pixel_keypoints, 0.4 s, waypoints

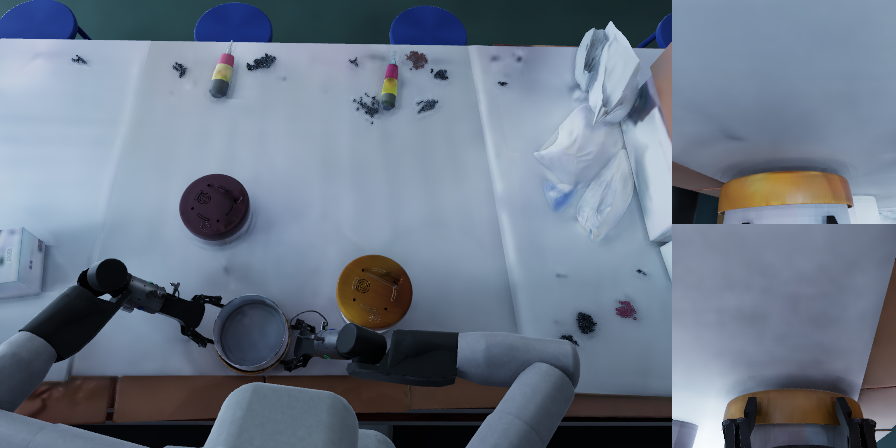R -102 269 1131, -60 18 78, -24 89 -40, 70. L -261 218 1114, 73 43 53, 24 -89 39, 70. Camera 1177, 2 -40 -92

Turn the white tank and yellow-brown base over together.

R482675484455646483444705483 L333619489390619488377679488
